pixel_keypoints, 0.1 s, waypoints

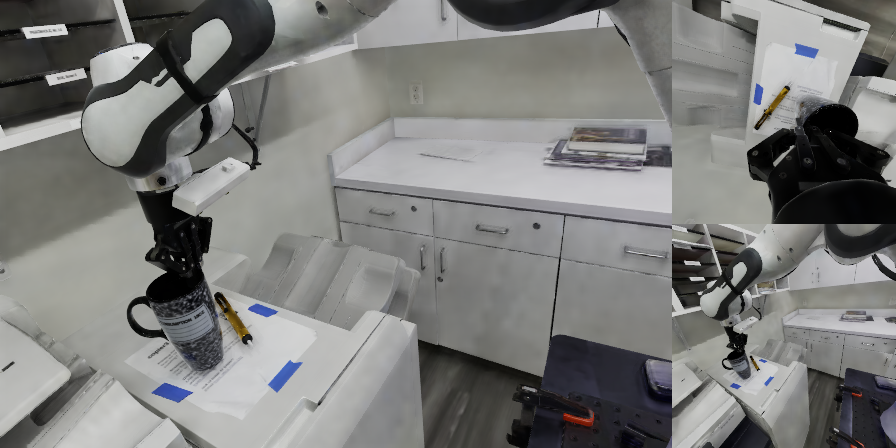R -227 88 687, 13 88 45, -34 47 -81, 7. Camera 508, -13 -88 -46

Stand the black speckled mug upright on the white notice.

R339483498365577494358587503
